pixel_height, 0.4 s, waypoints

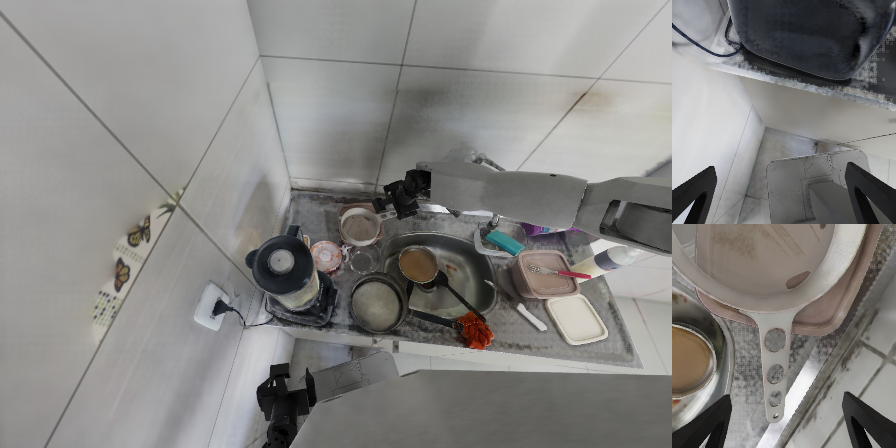R 198 737 485, -14 97 22, -37 -25 90, 79. L -125 778 -19, -8 76 64, 99 -1 13, 89. Base. Head -15 61. Camera 1035, 0 87 49, 100 0 0

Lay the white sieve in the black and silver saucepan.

R392207295501494498501 L290376257500500500499 B500500500
